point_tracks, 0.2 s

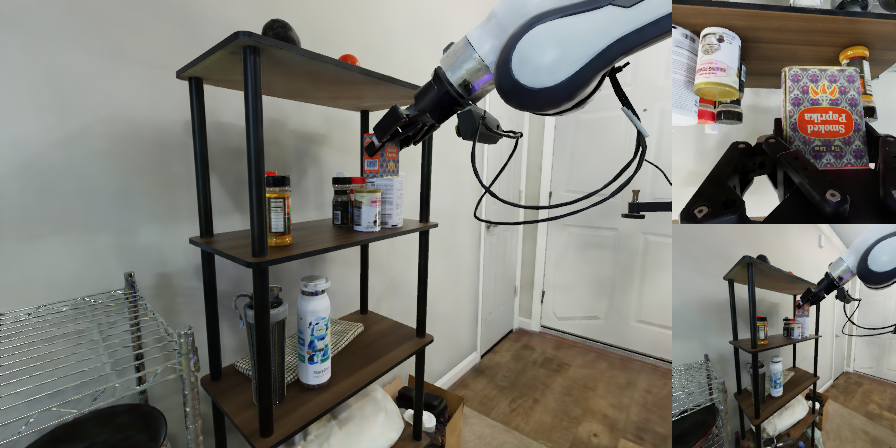R 83 -135 608, -61 48 63, -66 13 -74, 64. Camera 145, 0 -99 -16
0: (431.6, 105.9, 0.533)
1: (392.5, 152.4, 0.639)
2: (367.2, 150.7, 0.577)

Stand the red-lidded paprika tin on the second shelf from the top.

0: (424.2, 111.3, 0.542)
1: (381.1, 156.2, 0.633)
2: (368.0, 155.4, 0.601)
